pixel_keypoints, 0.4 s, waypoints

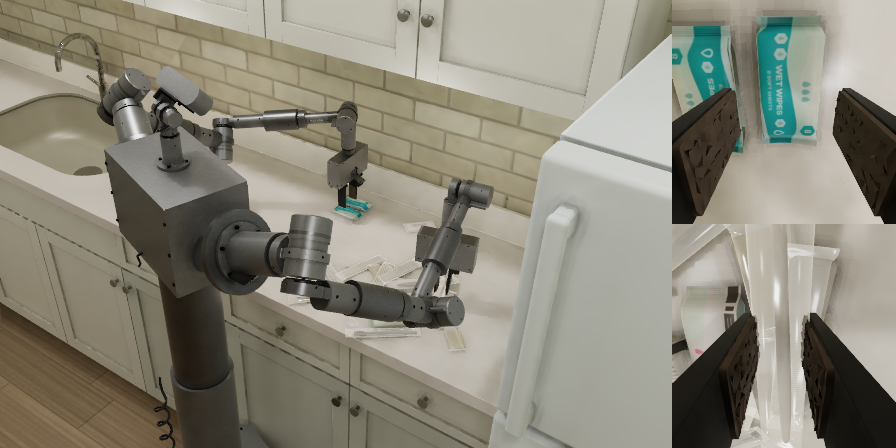R 275 164 1929, -2 84 55, 94 21 -28, 21. L 35 -77 2265, 0 82 58, -57 47 -67, 47. Camera 1275, 0 -83 -56

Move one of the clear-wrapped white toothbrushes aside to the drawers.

R681567451668619455680628452 L511414501505471503516458500
